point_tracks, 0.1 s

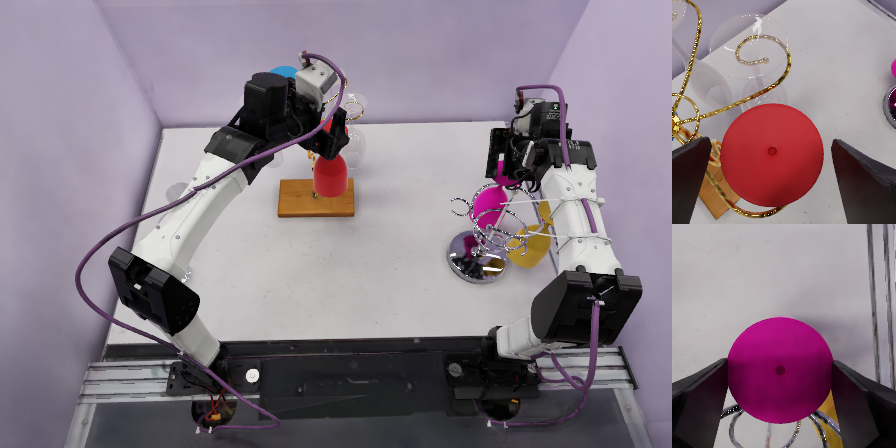R 377 -117 898, 9 -19 98, 99 7 -7, 75. L -16 -196 826, 64 -41 66, 74 56 -37, 91. Camera 954, -2 -53 -84
0: (528.4, 174.3, 0.780)
1: (485.8, 169.4, 0.901)
2: (530.2, 172.0, 0.894)
10: (285.4, 143.2, 0.747)
11: (348.8, 140.0, 0.805)
12: (308.5, 114.3, 0.846)

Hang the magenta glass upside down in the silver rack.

0: (528.0, 175.7, 0.780)
1: (494.9, 169.9, 0.899)
2: (520.4, 171.4, 0.895)
10: (286.8, 145.1, 0.755)
11: (349.5, 142.4, 0.813)
12: (309.9, 116.4, 0.854)
